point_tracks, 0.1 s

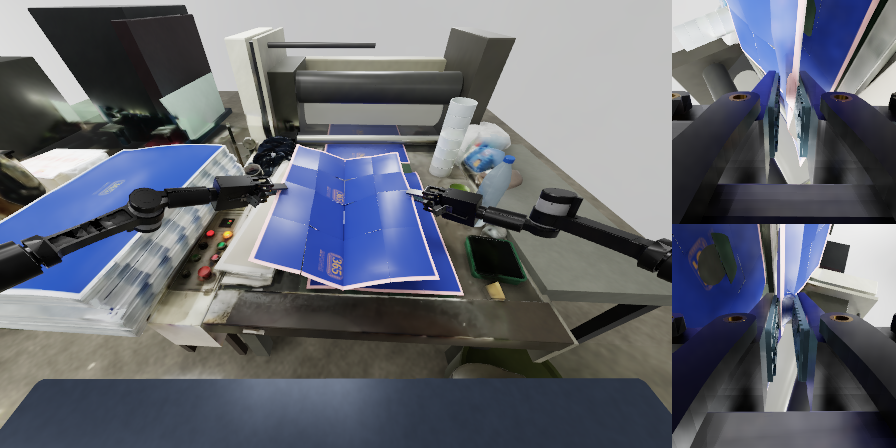R 256 -100 771, -68 -32 65, -31 -68 -66, 9. L -178 -115 744, 68 -19 71, -49 60 62, 9. Base. Camera 647, -1 -71 -70
0: (447.6, 203.7, 0.692)
1: (412.2, 197.5, 0.780)
2: (411.5, 190.9, 0.761)
10: (245.9, 191.7, 0.658)
11: (279.7, 191.7, 0.753)
12: (282.7, 185.5, 0.735)
base: (0.000, 0.000, 0.000)

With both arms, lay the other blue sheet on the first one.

0: (449.5, 204.0, 0.698)
1: (414.2, 197.2, 0.784)
2: (413.6, 192.7, 0.771)
10: (250.1, 192.6, 0.664)
11: (283.3, 191.8, 0.757)
12: (285.5, 187.6, 0.744)
